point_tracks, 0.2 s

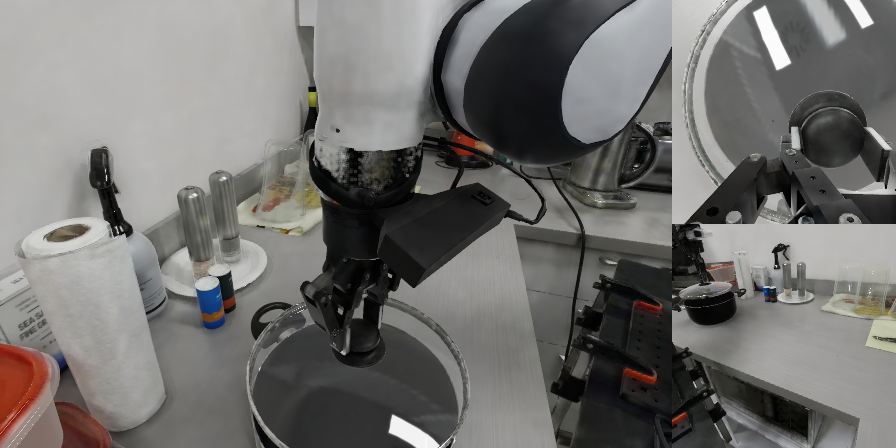R 22 116 405, -1 88 47, -72 32 -62, 46. Camera 486, 1 -88 -47
0: (361.1, 235.0, 0.349)
1: (376.2, 316.6, 0.425)
2: (334.8, 346.8, 0.385)

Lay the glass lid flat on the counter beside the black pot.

0: (360.1, 226.4, 0.346)
1: (363.6, 318.9, 0.410)
2: (347.7, 330.3, 0.394)
